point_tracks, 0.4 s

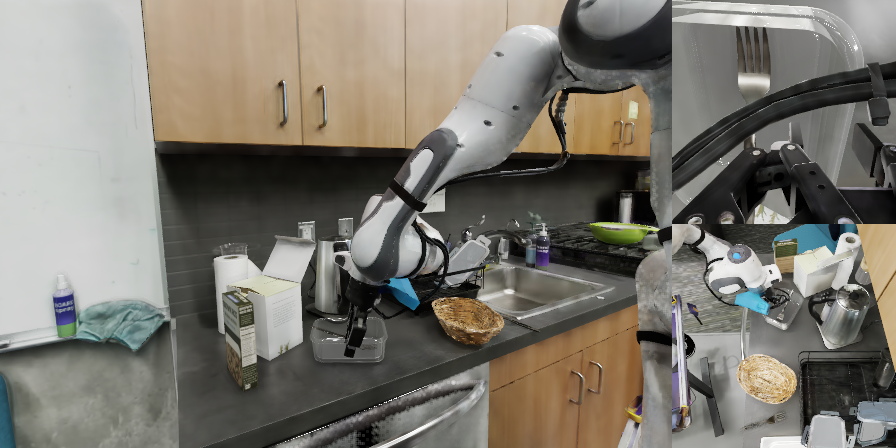R 31 271 722, -21 95 24, -3 24 -97, 44. Camera 523, -3 -99 -12
0: (362.4, 297.8, 0.693)
1: (349.6, 337.7, 0.753)
2: (349.9, 354.9, 0.691)

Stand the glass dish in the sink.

0: (362.5, 297.9, 0.694)
1: (349.7, 338.2, 0.752)
2: (350.0, 354.4, 0.694)
